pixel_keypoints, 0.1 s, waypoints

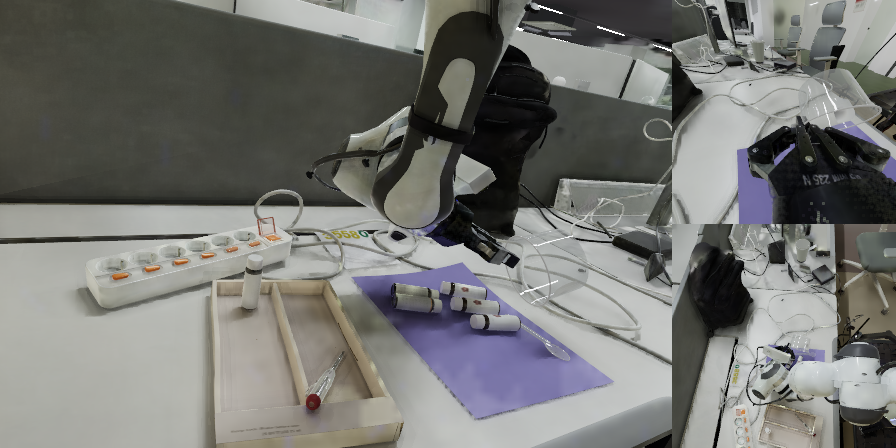R 293 58 718, 85 45 28, 11 37 -92, 6. Camera 350, 18 -92 -36

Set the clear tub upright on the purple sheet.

R615510506664553505671561513
